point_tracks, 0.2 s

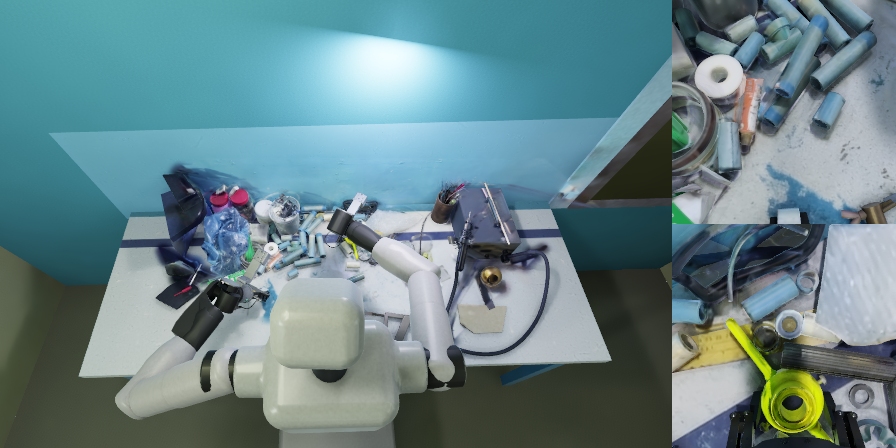R 61 50 1436, 18 23 96, 87 42 -27, 57. L -261 244 1320, 21 16 96, 88 41 -26, 20. Camera 1268, -1 -53 -85
0: (347.0, 230.1, 1.322)
1: (343.1, 232.6, 1.446)
2: (360.4, 241.1, 1.426)
10: (248.4, 292.8, 1.204)
11: (267.8, 294.7, 1.315)
12: (258.6, 289.5, 1.325)

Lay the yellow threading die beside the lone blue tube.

0: (347.0, 230.1, 1.321)
1: (347.7, 234.9, 1.441)
2: (355.7, 238.8, 1.431)
10: (248.7, 293.2, 1.207)
11: (265.8, 293.7, 1.320)
12: (261.2, 291.1, 1.325)
